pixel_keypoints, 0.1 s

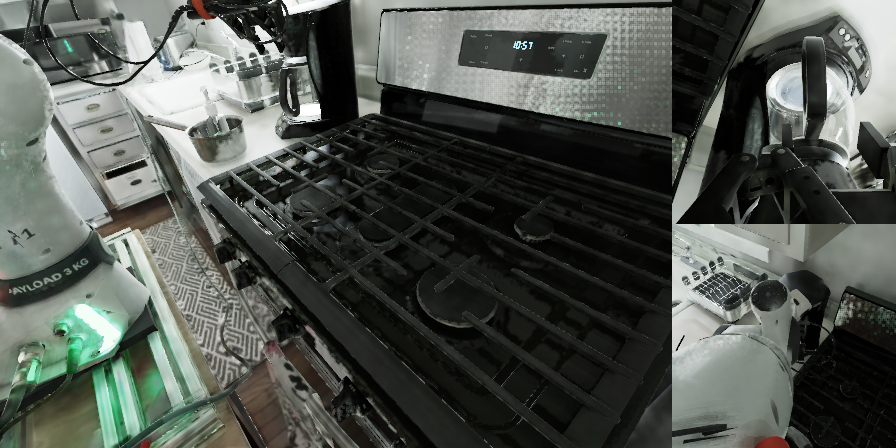R -152 -411 766, 31 41 86, -91 -14 39, 52. Camera 367, -12 -79 -60

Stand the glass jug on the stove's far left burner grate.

R409164512450238511422242512
